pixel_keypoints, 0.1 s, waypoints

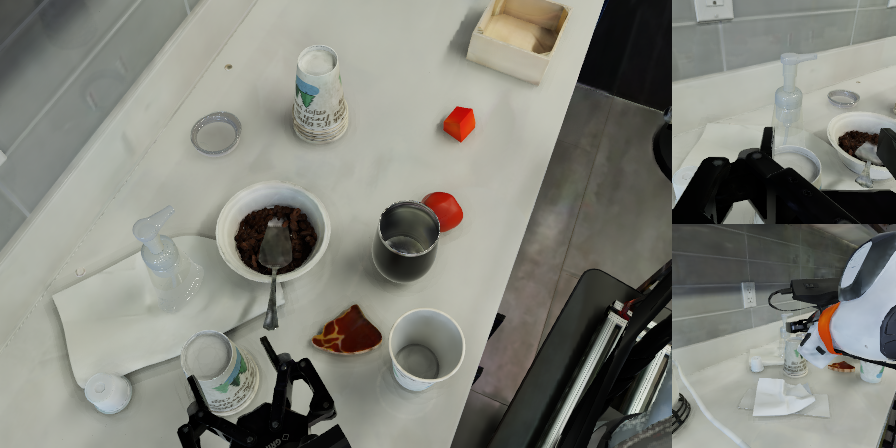R -108 142 607, -49 -65 58, 87 -44 23, 76. Camera 789, 0 -47 -88

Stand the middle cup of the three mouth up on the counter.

R430853541337746534422672537
